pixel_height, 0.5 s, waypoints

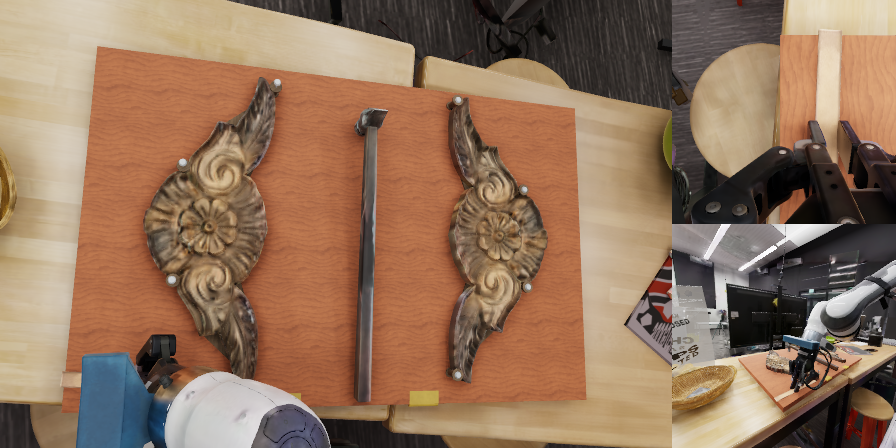R -85 683 -112, -43 90 2, 4 0 100, 17. Camera 732, 24 96 13, 97 -24 0

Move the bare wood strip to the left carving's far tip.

R118388061499500504483
